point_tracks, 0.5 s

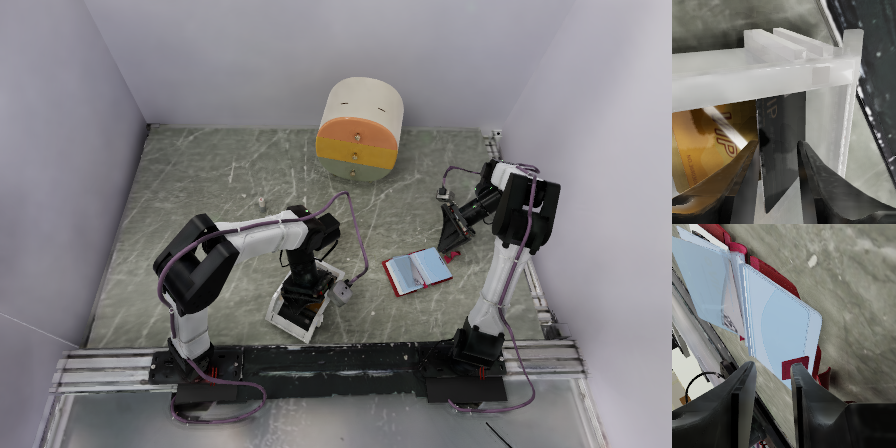R 284 61 1028, -76 55 35, 54 23 81, 23. L -85 197 913, 15 87 46, -42 48 -77, 21. Camera 938, 4 -51 -86
0: (482.1, 222.3, 0.986)
1: (439.5, 245.3, 1.010)
2: (444.5, 248.2, 1.045)
10: (290.0, 265.3, 0.858)
11: (295.9, 312.5, 0.898)
12: (304.3, 301.4, 0.929)

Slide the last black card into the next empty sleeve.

0: (482.1, 222.4, 0.986)
1: (439.5, 245.5, 1.010)
2: (444.6, 248.4, 1.046)
10: (285.3, 267.9, 0.837)
11: (292.4, 315.0, 0.880)
12: (299.6, 305.6, 0.906)
